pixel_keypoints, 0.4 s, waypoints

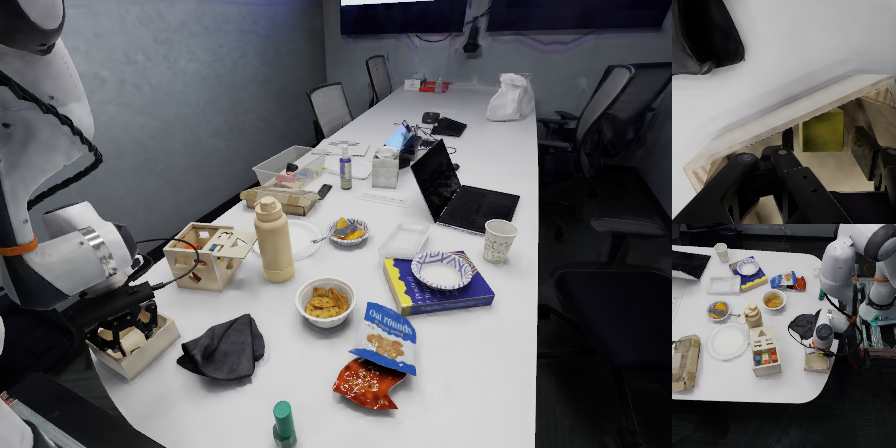R -448 280 741, 15 90 40, -80 35 -49, 46. Camera 649, -4 -85 -53

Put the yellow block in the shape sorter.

R282623501318676499289697503
